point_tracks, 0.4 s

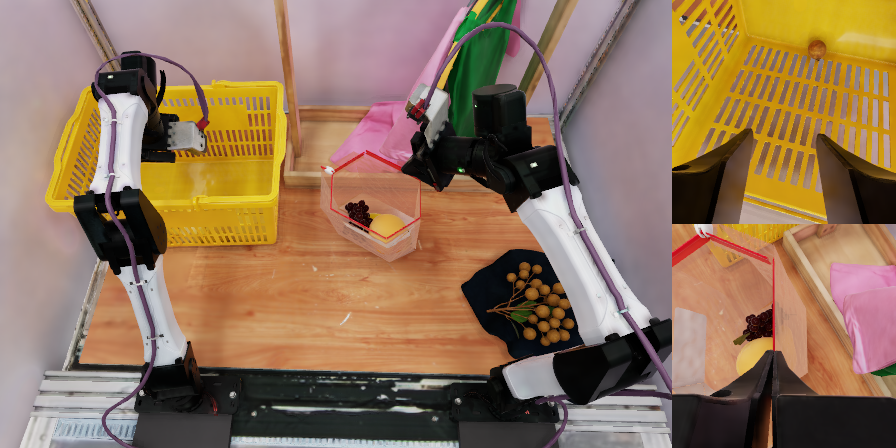R 121 -98 797, -72 -16 67, 52 -77 37, 1. L -422 -158 993, -22 28 94, 3 96 -28, 51. Camera 971, -1 -51 -86
0: (471.7, 172.9, 0.716)
1: (404.3, 171.1, 0.793)
2: (410.1, 162.0, 0.801)
10: (126.2, 122.3, 0.881)
11: (136.0, 165.0, 0.983)
12: (139.1, 134.3, 1.003)

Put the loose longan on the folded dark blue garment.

0: (471.7, 172.8, 0.716)
1: (404.4, 170.7, 0.793)
2: (409.9, 162.2, 0.801)
10: (121.2, 142.5, 0.925)
11: (128.3, 179.8, 1.027)
12: (132.1, 150.3, 1.046)
